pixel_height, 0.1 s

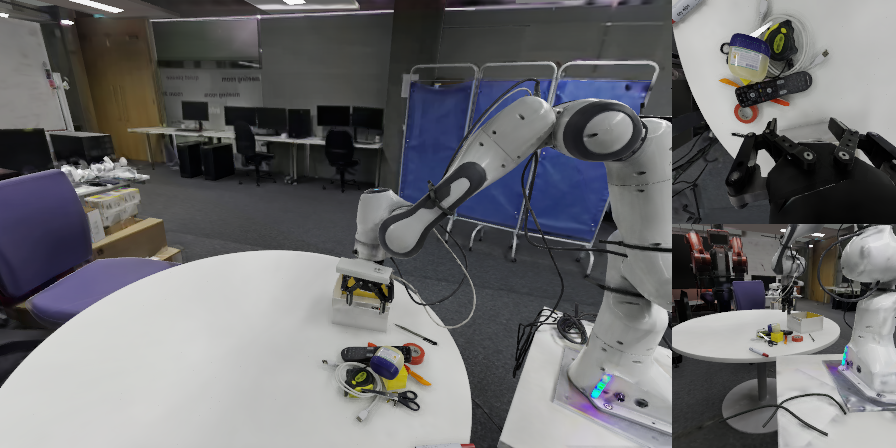R 102 555 755, -2 100 -7, -92 1 39, 88. Camera 681, 1 37 93, 100 -4 0

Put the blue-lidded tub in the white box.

R375317133505512498500
